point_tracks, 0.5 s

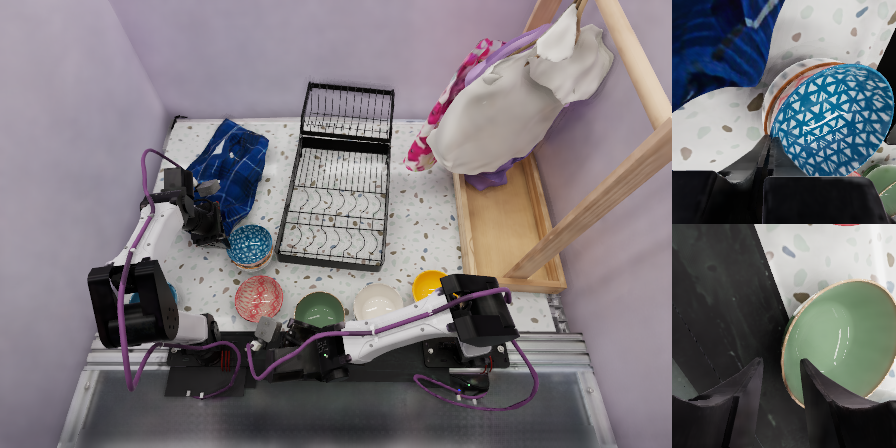R -61 266 862, -37 1 93, 34 -93 14, 33. L -282 48 962, 26 19 95, 95 -23 -22, 2. Camera 944, 0 -49 -87
0: (328.0, 356.9, 0.751)
1: (305.4, 351.6, 0.858)
2: (313.5, 328.9, 0.866)
10: (197.2, 235.5, 0.849)
11: (229.6, 241.9, 0.960)
12: (222.0, 243.8, 0.965)

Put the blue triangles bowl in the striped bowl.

0: (327.9, 355.4, 0.752)
1: (303.3, 351.2, 0.857)
2: (311.8, 327.8, 0.866)
10: (197.9, 235.4, 0.855)
11: (229.5, 242.7, 0.966)
12: (222.6, 244.4, 0.971)
